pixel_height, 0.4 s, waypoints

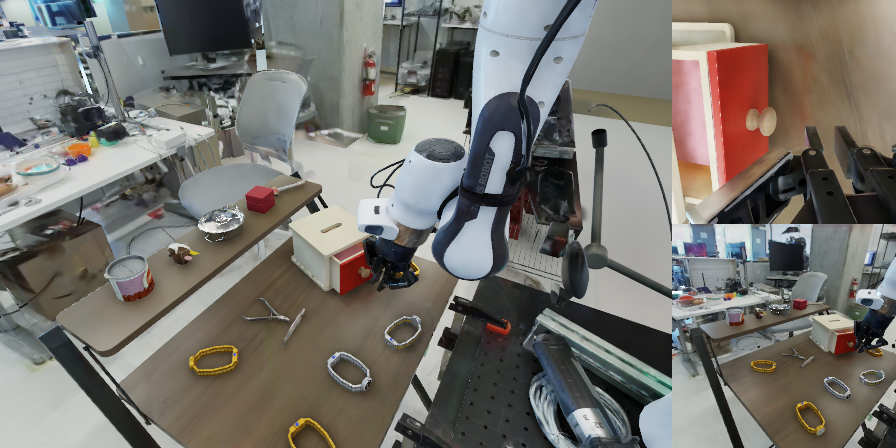R 91 543 582, -18 96 22, 63 28 -72, 18. Camera 611, 0 56 83, 100 0 0

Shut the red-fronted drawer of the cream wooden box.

R375281057503506504499
